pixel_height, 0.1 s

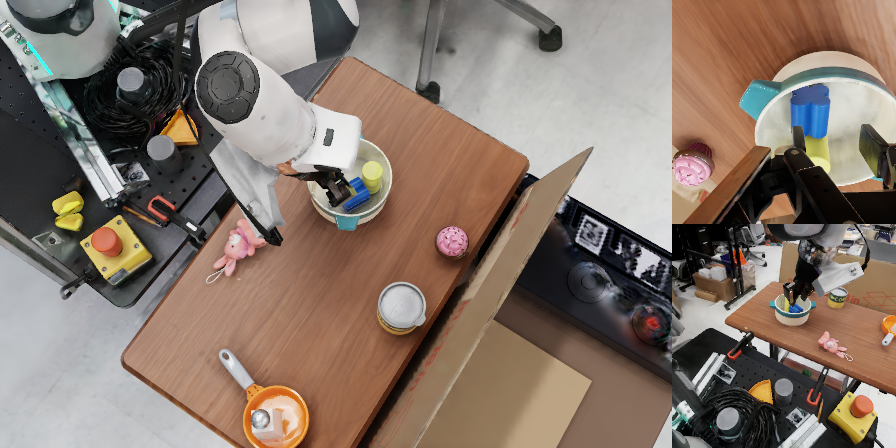R 1 959 384, 31 95 10, -51 8 86, 45. Camera 1041, 0 95 31, 100 0 0

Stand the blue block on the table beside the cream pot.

R340181083499499498499
